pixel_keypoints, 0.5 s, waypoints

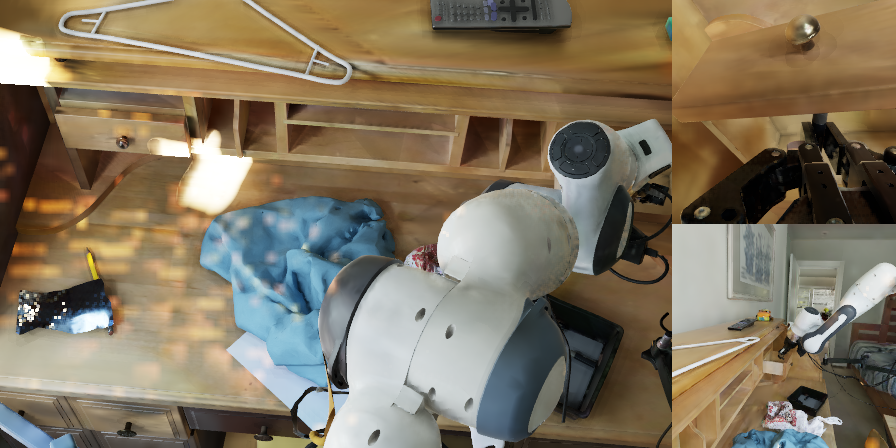R 428 -46 1379, 45 12 89, -84 -28 46, 9. Camera 1352, 0 -56 -83

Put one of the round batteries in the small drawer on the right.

R784427524806448524792444521
